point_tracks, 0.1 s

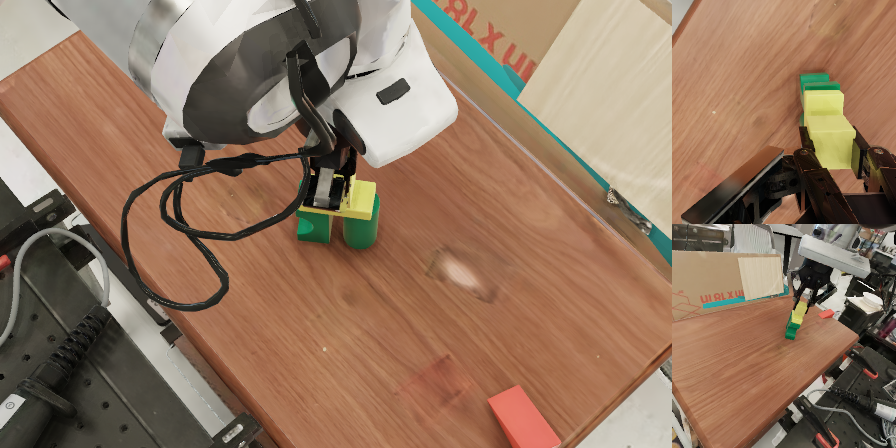R 1 -35 811, 0 44 90, 18 -89 43, 29. Camera 812, 0 -44 -90
0: (338.2, 98.0, 0.703)
1: (331.9, 207.4, 0.801)
2: (342.8, 153.7, 0.822)

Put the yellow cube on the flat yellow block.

0: (340.3, 98.8, 0.706)
1: (337.2, 191.5, 0.809)
2: (341.7, 169.4, 0.818)
